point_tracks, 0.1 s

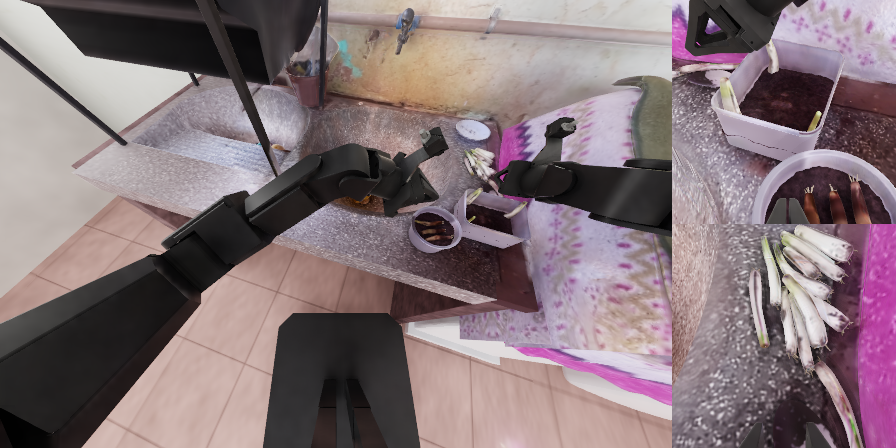R 393 -110 442, 13 -31 94, 98 16 -8, 18. L 182 -52 358, 93 20 32, -2 87 -50, 1. Base. Camera 398, 0 -50 -87
0: (552.0, 182.6, 0.329)
1: (494.8, 176.2, 0.443)
2: (511.8, 178.4, 0.440)
10: (377.8, 178.9, 0.319)
11: (433.0, 201.1, 0.352)
12: (430.4, 192.2, 0.363)
base: (0.000, 0.000, 0.000)

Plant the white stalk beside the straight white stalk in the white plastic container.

0: (540.6, 175.5, 0.349)
1: (487.3, 171.6, 0.463)
2: (503.7, 173.3, 0.461)
10: (377.9, 178.8, 0.319)
11: (433.0, 201.1, 0.352)
12: (430.5, 192.3, 0.363)
